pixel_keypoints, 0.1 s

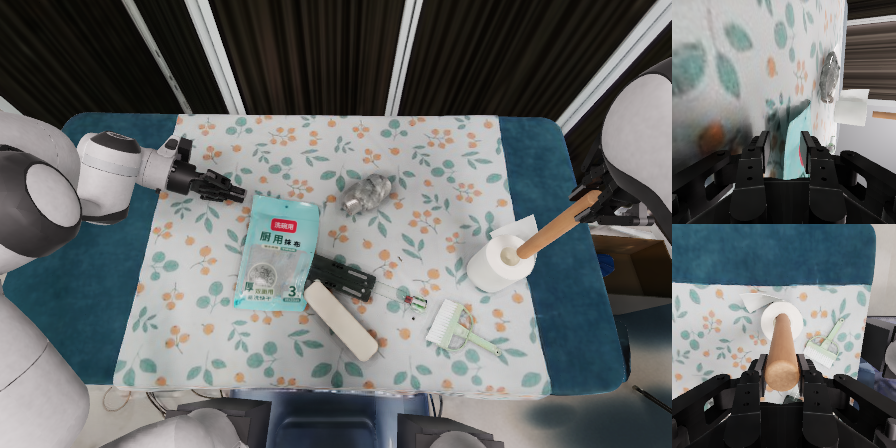R 354 -29 516, 1 39 92, 0 92 -39, 25. L -241 -71 892, 90 28 33, 41 -30 -86, 29. Camera 831, 0 -39 -92

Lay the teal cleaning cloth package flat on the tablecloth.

R813399507745461496748479515 L352434496404452496401463496
